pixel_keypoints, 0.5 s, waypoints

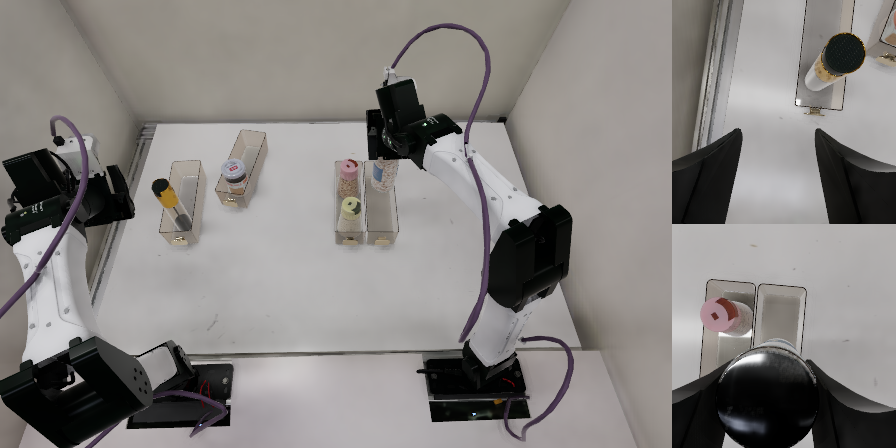R 116 -171 842, -5 -29 96, 100 -6 4, 57. L -445 -35 744, -16 -29 94, 98 -17 11, 64. Camera 849, 1 -52 -85

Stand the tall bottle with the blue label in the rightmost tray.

R553410570533410566558407563 L250500500303469500255479500
